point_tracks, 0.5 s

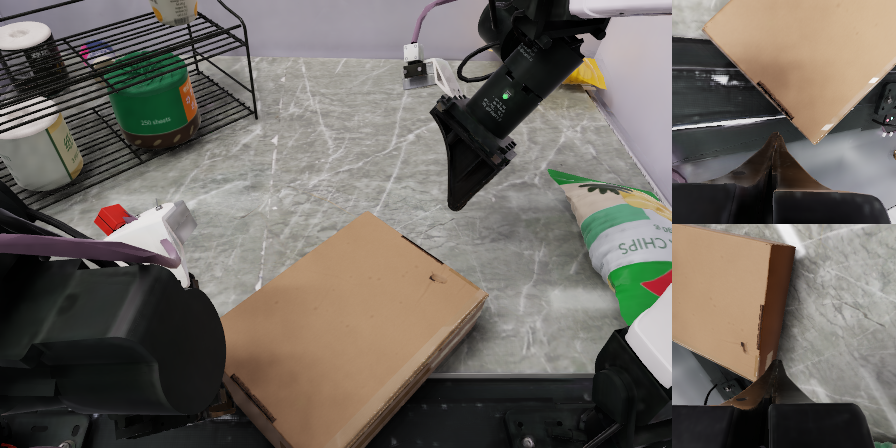R 136 -33 554, -57 63 52, 47 -26 84, 0. L -94 141 389, 30 25 92, 92 -33 -21, 0. Camera 495, 3 -68 -73
0: (532.7, 118.9, 0.491)
1: (449.6, 197.4, 0.545)
2: (454.2, 193.8, 0.562)
10: (115.3, 413.1, 0.278)
11: (232.2, 391.8, 0.387)
12: (211.1, 398.0, 0.391)

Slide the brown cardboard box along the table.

0: (505.5, 176.4, 0.524)
1: (429.5, 244.7, 0.578)
2: (434.5, 240.0, 0.595)
10: (138.4, 446.4, 0.322)
11: (236.9, 418.7, 0.431)
12: (217.8, 423.8, 0.435)
